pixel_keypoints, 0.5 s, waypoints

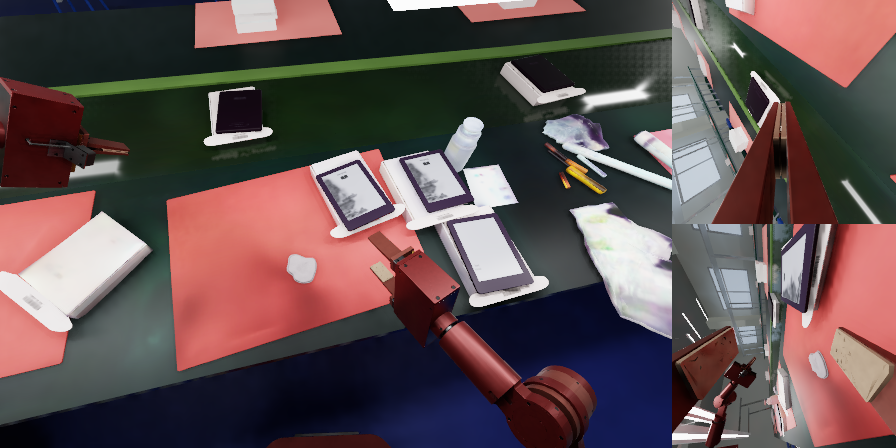R 73 54 493, -51 -58 64, 12 69 72, 74. L -386 -134 515, 47 -10 88, -50 79 35, 0. Base. Head 0 60. Camera 560, 3 -50 -87

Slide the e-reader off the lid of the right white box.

R593627500542520500543570500 L189371500282395500285380500 B525500473 E500499
